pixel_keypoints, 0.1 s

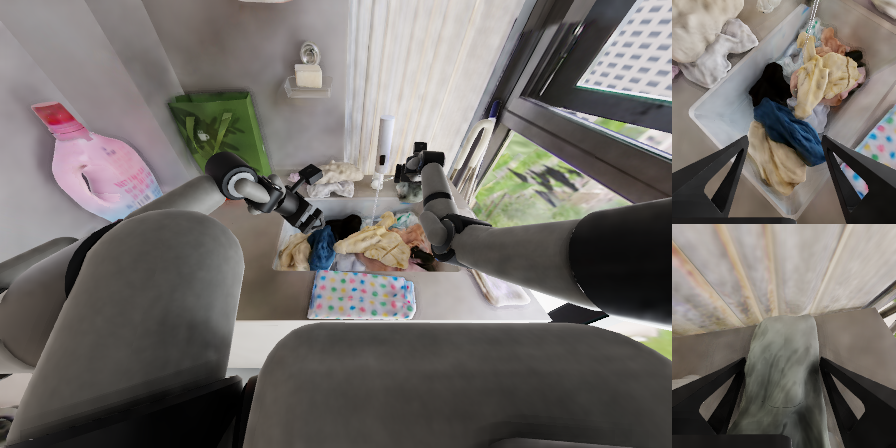R 293 -182 793, 12 -6 99, 99 12 -12, 89. L -69 -22 549, 46 26 85, 67 53 -52, 89. Base. Camera 471, 0 -70 -71

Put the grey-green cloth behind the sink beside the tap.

R584419484560428488591432486 L445465500
